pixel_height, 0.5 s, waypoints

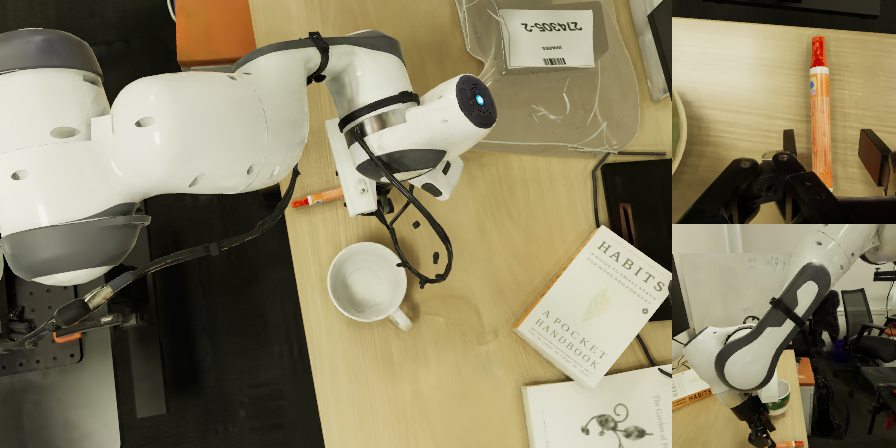R 20 1102 246, -44 89 -11, -26 -1 97, 48. Camera 1147, 0 99 17, 100 0 0

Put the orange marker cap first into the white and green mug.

R339192016500502497499
